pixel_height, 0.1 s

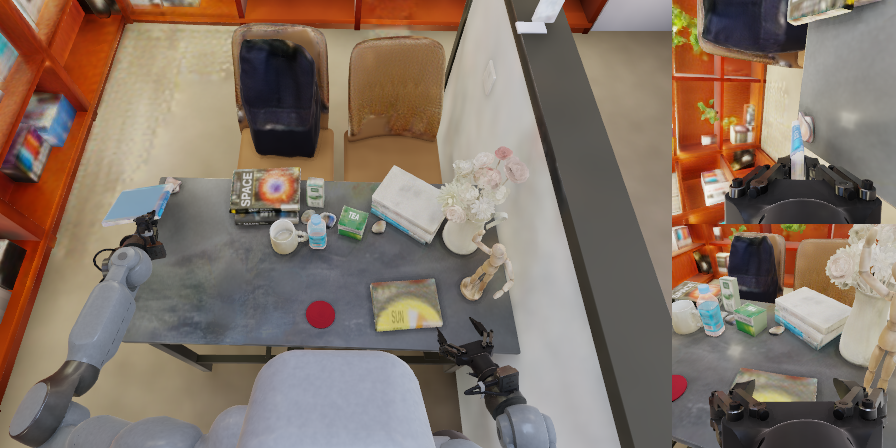R 291 1061 255, -22 55 80, 96 0 27, 89. L -552 1133 605, -13 54 83, 9 84 -54, 15. Camera 1296, 0 89 45, 100 0 0

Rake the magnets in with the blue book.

L153205167495499499485
